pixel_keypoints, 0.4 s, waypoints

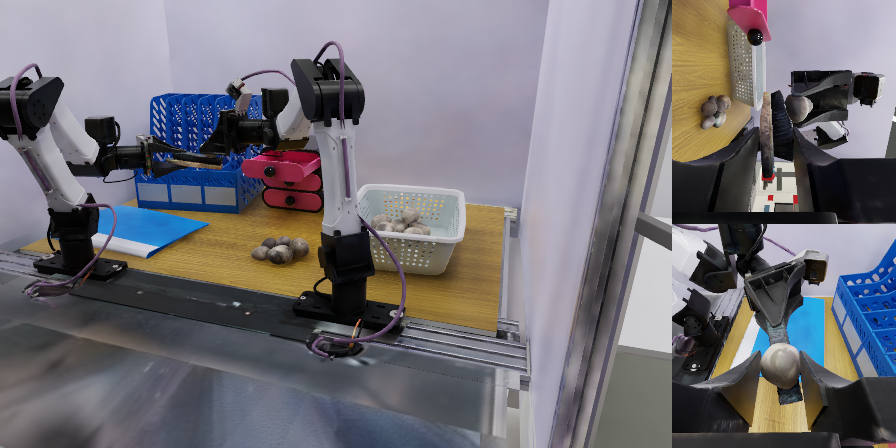R -303 -187 1182, -97 -6 21, 22 -30 93, 39. L -374 -159 1206, 95 -9 31, 2 -94 -34, 33. Camera 493, 0 -93 -36

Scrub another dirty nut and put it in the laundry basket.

R407392513357394522360392492 L295405500347396502348408493
